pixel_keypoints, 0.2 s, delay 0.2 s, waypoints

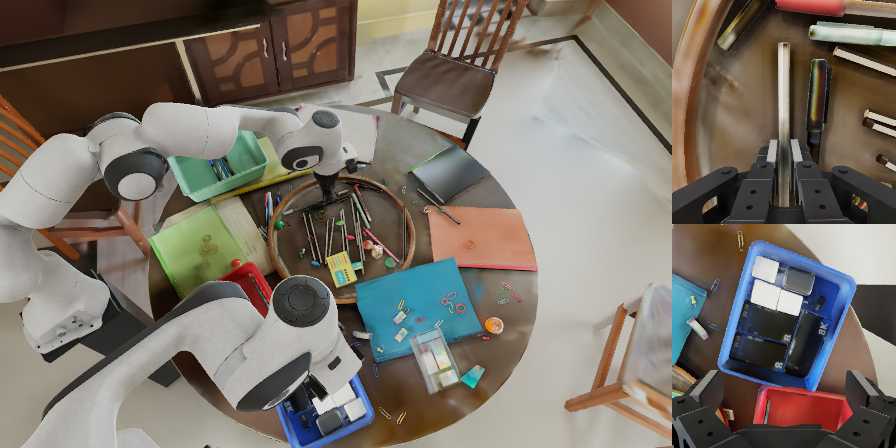R -43 260 782, 0 51 86, -73 59 -36, 85. L -30 -90 1314, -1 52 85, 41 78 -47, 7. Camera 1122, 0 -51 -86

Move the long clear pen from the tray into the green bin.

L491419497493458499491452496
